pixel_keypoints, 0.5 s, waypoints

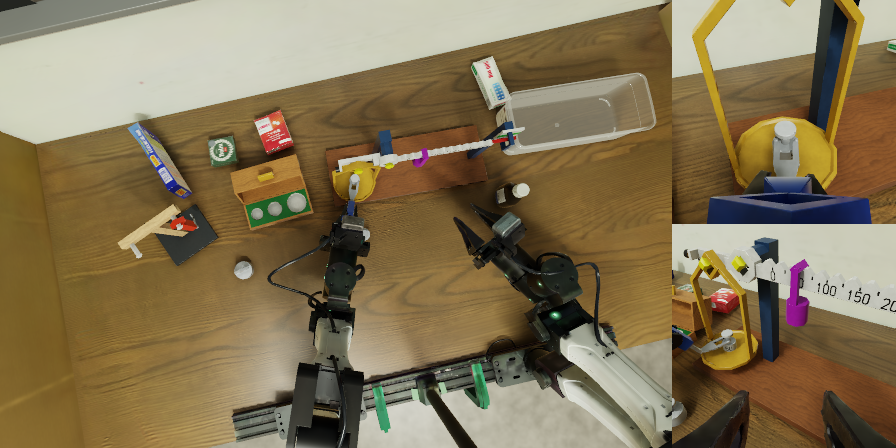R 254 -15 744, -62 -73 30, 77 -64 5, 37. L 31 -29 832, 15 -93 34, 99 15 -2, 14. Camera 935, -1 -9 -100

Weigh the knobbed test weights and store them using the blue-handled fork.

R677558500620500500640475500 L507548506520470504511468504
